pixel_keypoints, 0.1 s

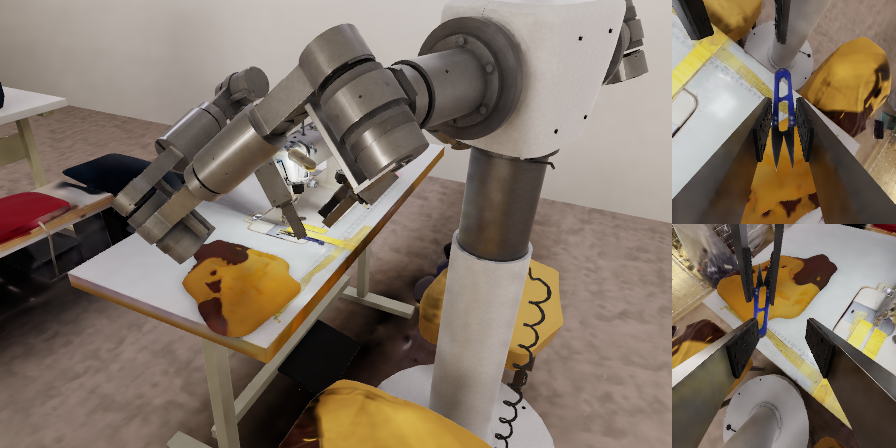R -20 -18 1108, -68 71 16, -21 -40 89, 46. L -80 14 1077, 42 85 31, 15 27 -95, 22. Camera 655, 1 -87 -49

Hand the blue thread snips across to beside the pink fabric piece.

R529433488494500479489485488 L439437500464512510463508491
